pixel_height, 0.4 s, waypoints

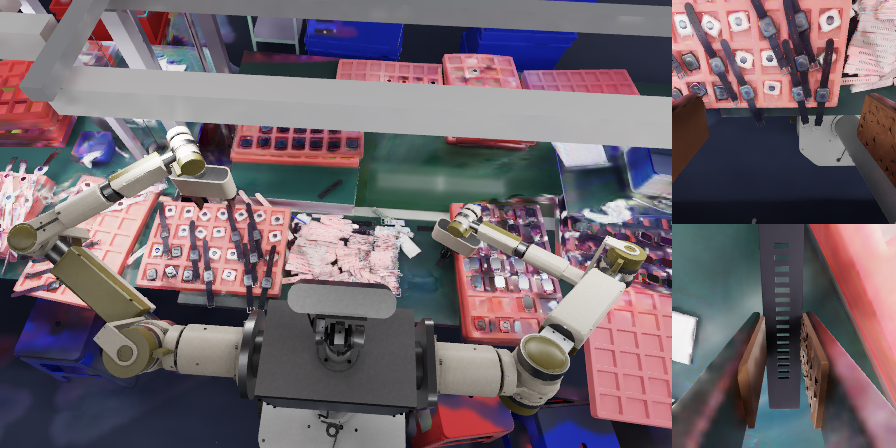R 410 1283 575, 0 100 1, 83 0 -56, 18. L -329 951 569, 0 100 3, 100 0 -9, 84. Camera 1357, 1 88 47, 100 -1 0

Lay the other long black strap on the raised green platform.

R448249106500500500494 L217206405500500500500
